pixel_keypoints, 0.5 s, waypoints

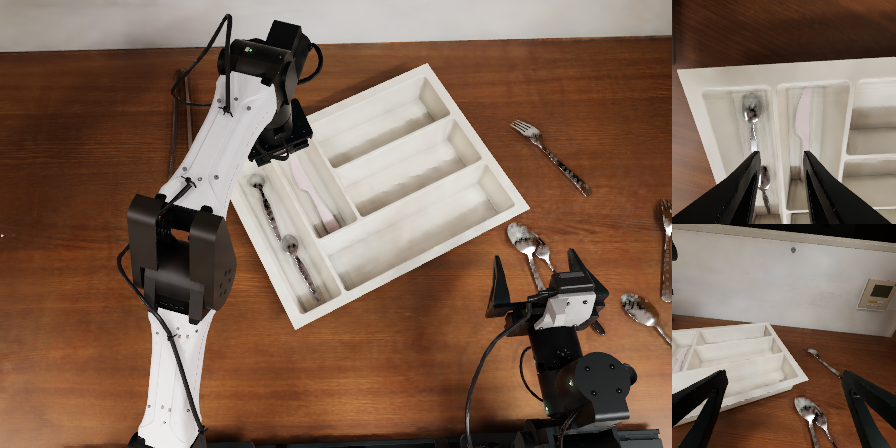R 262 50 733, -7 -89 44, 99 -11 -6, 94. L -94 -115 890, -3 28 96, 91 -39 15, 36. Camera 894, 0 -37 -93

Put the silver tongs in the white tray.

R719691500654563500741550500 L386309494417346497376361498
